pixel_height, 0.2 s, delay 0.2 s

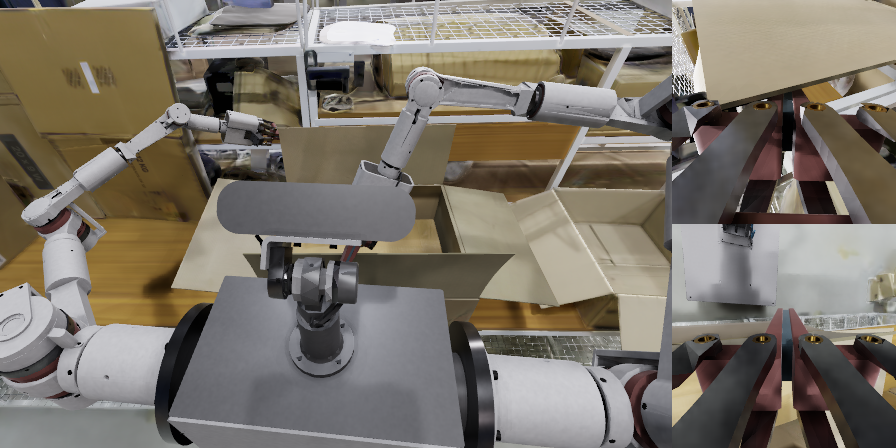R 2 498 409, -36 92 -17, -93 -36 3, 0. L -163 541 931, 81 42 40, -44 90 -4, 0. Base. Head 0 47. Camera 981, -2 70 71, 100 3 0

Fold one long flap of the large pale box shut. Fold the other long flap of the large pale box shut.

R348253484501500500500 L287139445510506508500 B500500500
